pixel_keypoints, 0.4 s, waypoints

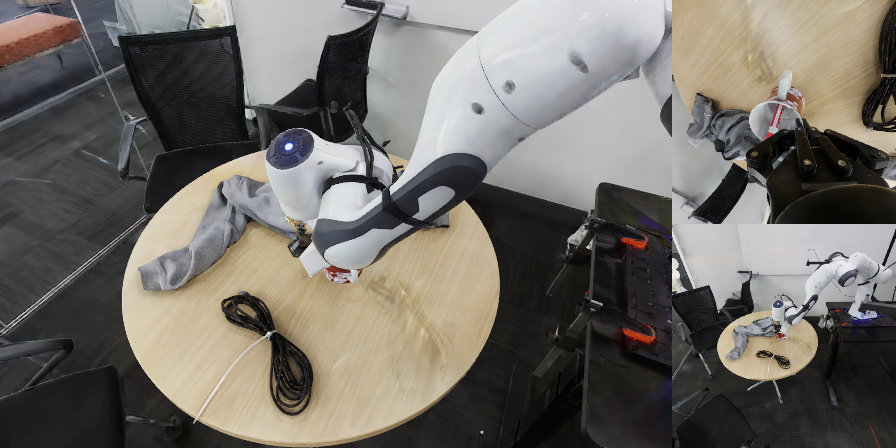R -24 58 826, 12 47 88, -86 48 -14, 6. Camera 756, -1 -70 -71

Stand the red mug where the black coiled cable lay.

R506525462511558469504567467
